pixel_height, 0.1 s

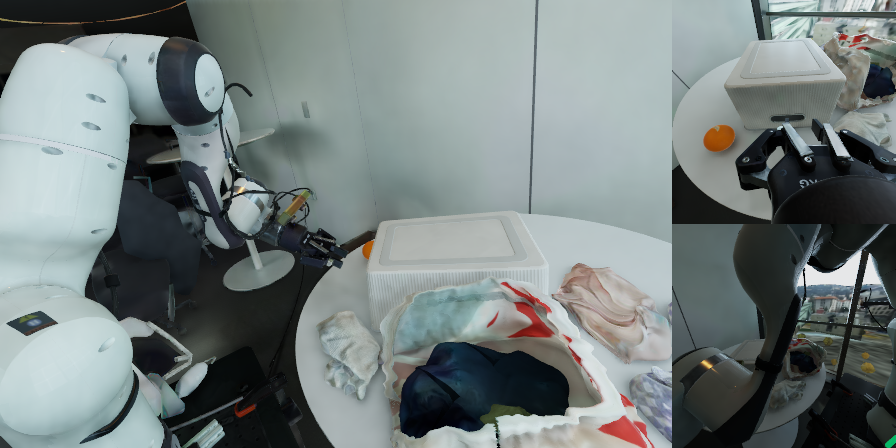R -71 425 755, 83 51 -22, -29 6 -95, 45. Camera 556, -8 40 92, 98 20 0

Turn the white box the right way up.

R347266097494500487500
